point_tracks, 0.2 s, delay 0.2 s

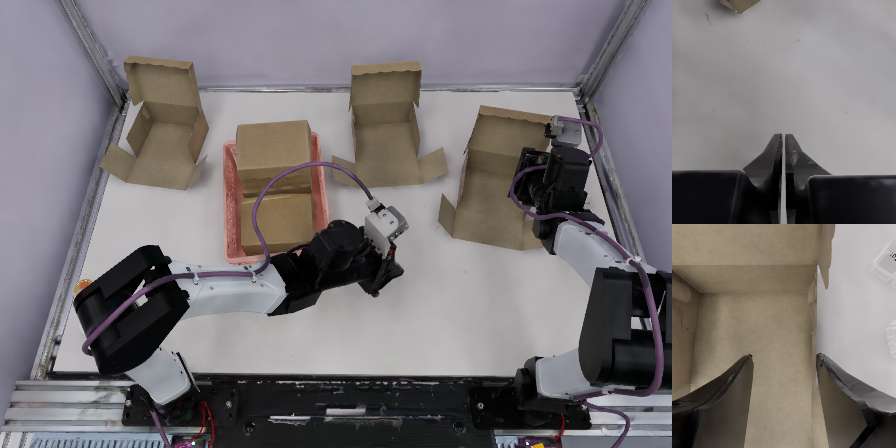R 378 -87 1005, 14 -51 85, 98 17 -6, 45. L 111 80 930, 82 -14 56, 52 59 -61, 2. Camera 956, -2 -50 -87
0: (541.8, 209.7, 0.903)
1: (512.8, 177.1, 1.007)
2: (546.1, 182.4, 1.003)
10: (343.7, 281.9, 0.863)
11: (400.9, 272.1, 0.923)
12: (393.7, 264.4, 0.936)

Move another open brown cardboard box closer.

0: (545.9, 217.8, 0.908)
1: (519.1, 187.8, 1.017)
2: (553.3, 193.3, 1.008)
10: (342.1, 276.4, 0.866)
11: (396.5, 258.7, 0.930)
12: (387.9, 251.3, 0.943)
